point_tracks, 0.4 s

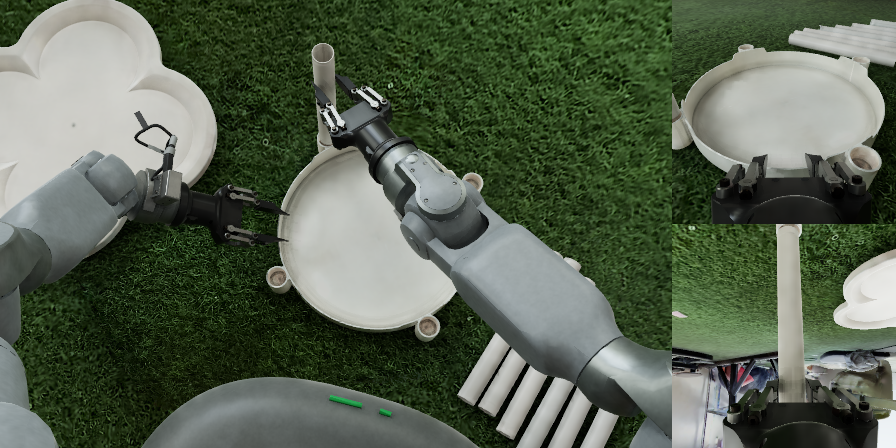R -16 -201 1103, -49 -66 57, -85 51 -15, 28. L -87 4 1258, 83 19 53, -3 96 -29, 42. Camera 1244, 0 -29 -96
0: (368.4, 132.1, 1.035)
1: (339.0, 73.1, 1.107)
2: (309.9, 89.5, 1.100)
10: (214.1, 212.2, 1.195)
11: (281.1, 245.3, 1.249)
12: (283.0, 208.3, 1.267)

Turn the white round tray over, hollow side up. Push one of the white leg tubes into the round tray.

0: (367.1, 134.3, 1.037)
1: (329.4, 80.1, 1.106)
2: (317.4, 87.0, 1.104)
10: (214.2, 212.1, 1.195)
11: (281.1, 245.2, 1.249)
12: (283.0, 208.3, 1.267)
